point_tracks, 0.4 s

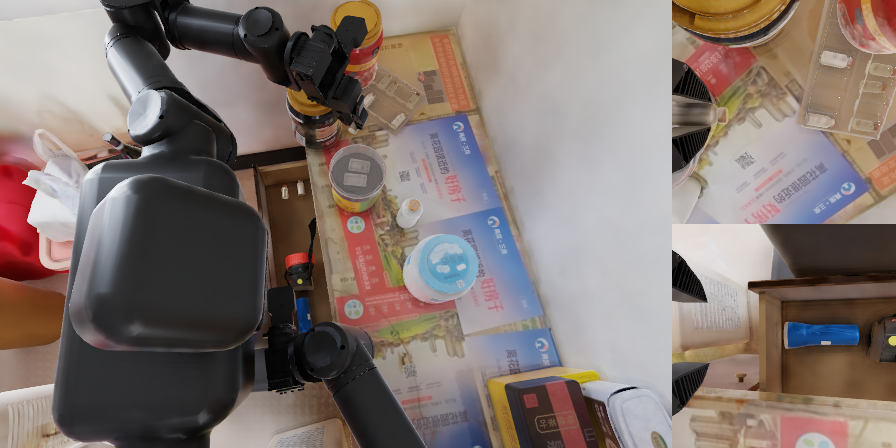R -75 294 806, 2 38 92, 99 -16 5, 49. L 44 -232 864, 34 24 91, 83 37 -41, 20. Camera 943, 0 -29 -96
0: (293.7, 360.1, 0.695)
1: (284.3, 365.8, 0.805)
2: (316.8, 360.0, 0.808)
10: (337.7, 92.0, 0.755)
11: (362.9, 123.8, 0.856)
12: (348.0, 119.2, 0.872)

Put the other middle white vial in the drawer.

0: (293.8, 360.1, 0.695)
1: (284.3, 365.9, 0.805)
2: (317.0, 360.0, 0.808)
10: (293.3, 121.8, 0.795)
11: (319.1, 146.8, 0.901)
12: (308.8, 145.8, 0.910)
